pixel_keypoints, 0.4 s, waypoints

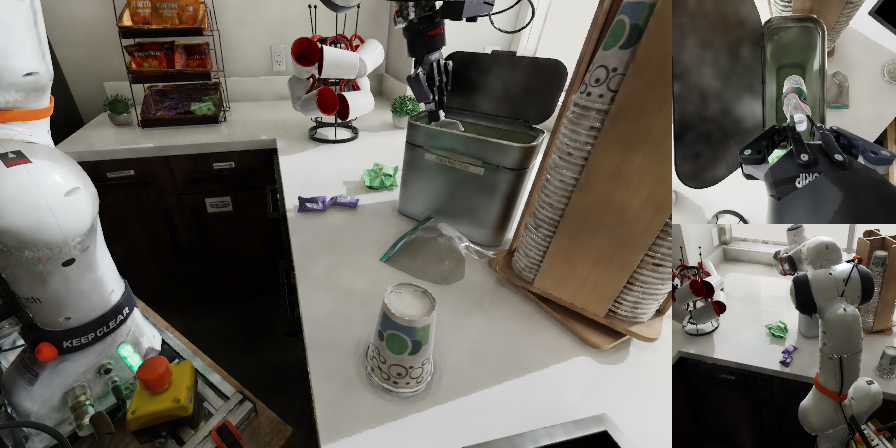R 202 -220 658, 28 88 39, -65 47 -60, 25. Camera 407, 0 -83 -55

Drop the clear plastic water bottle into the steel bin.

R593259516606351499602355521
